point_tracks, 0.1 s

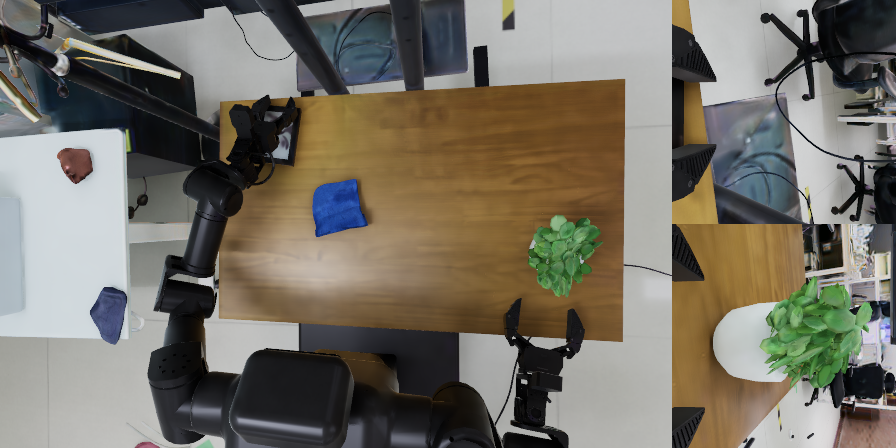R 486 170 1005, 24 -92 30, 96 18 -20, 108. L -151 -329 1160, 24 -76 60, 97 15 -21, 60. Camera 1126, -21 0 -98
0: (540.5, 349.6, 0.969)
1: (516.5, 291.5, 1.017)
2: (574.9, 303.2, 0.992)
10: (264.4, 129.8, 1.088)
11: (293.8, 102.7, 1.152)
12: (265.8, 100.1, 1.168)

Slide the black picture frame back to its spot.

0: (540.6, 349.6, 0.968)
1: (516.5, 291.5, 1.017)
2: (574.9, 303.2, 0.992)
10: (263.5, 146.2, 1.093)
11: (293.6, 119.1, 1.157)
12: (265.8, 115.5, 1.173)
